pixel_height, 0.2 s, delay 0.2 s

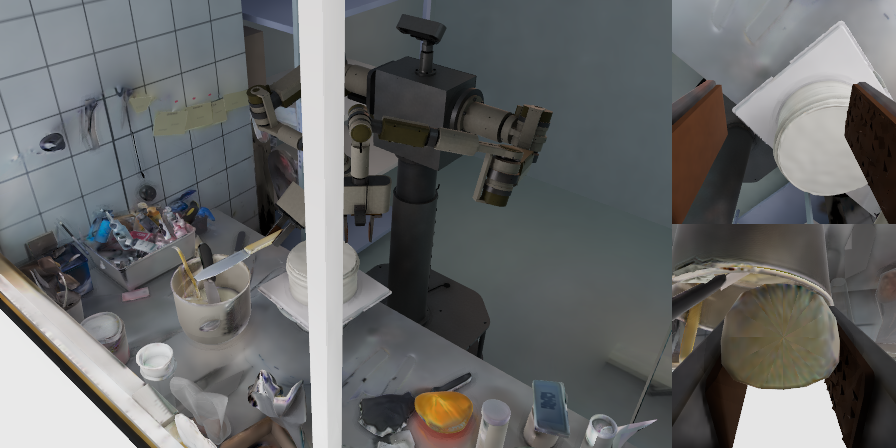R -181 1063 1477, -63 65 -43, 58 2 -81, 29. L 56 921 1294, 0 100 5, -100 0 -4, 53. Camera 1366, 0 56 83, 100 0 0

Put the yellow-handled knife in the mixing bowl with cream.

R268237295496511502471 L358236445500500500499
